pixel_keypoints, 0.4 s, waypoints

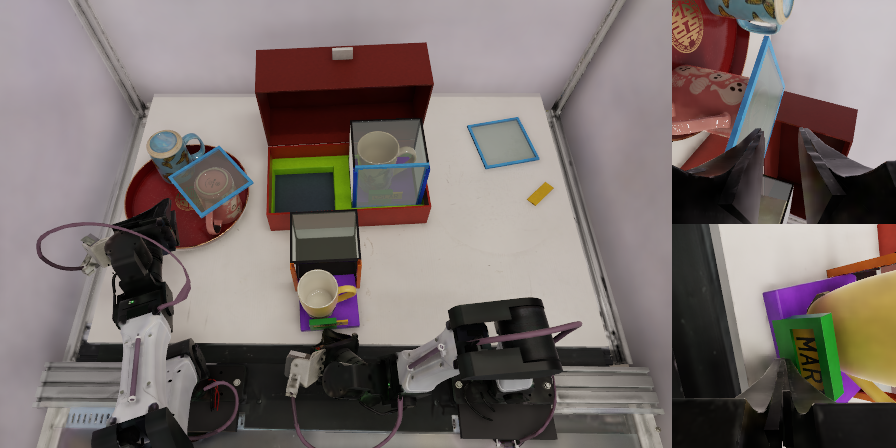R -21 230 971, -62 -31 72, 14 -95 -29, 0. L -343 -28 934, -27 -65 71, -10 -72 -69, 28. Camera 981, -1 -49 -87

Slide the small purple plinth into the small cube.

R523679516484645513485632513 L331541500326464498336494502
